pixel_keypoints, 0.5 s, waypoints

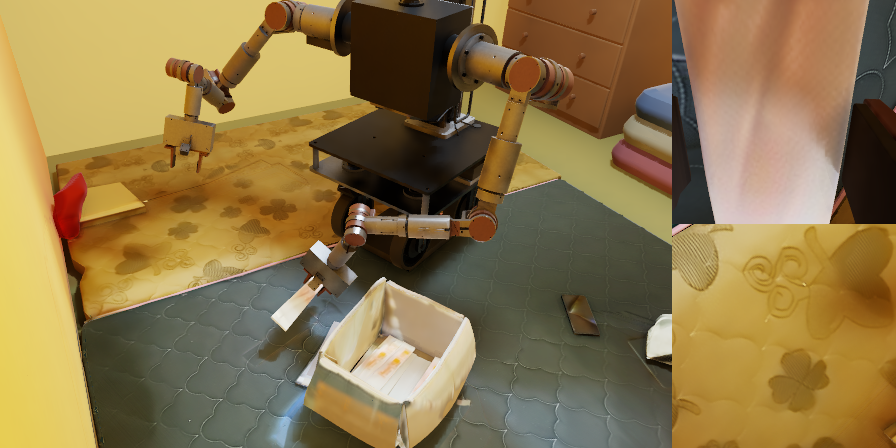R -467 -182 1773, -20 91 36, -98 -19 -7, 72. L -61 176 1638, -38 51 77, -73 -68 8, 44. Camera 1210, 0 -83 -56

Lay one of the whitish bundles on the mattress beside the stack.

R355357500364417500337409500 L483568580459581573471601576
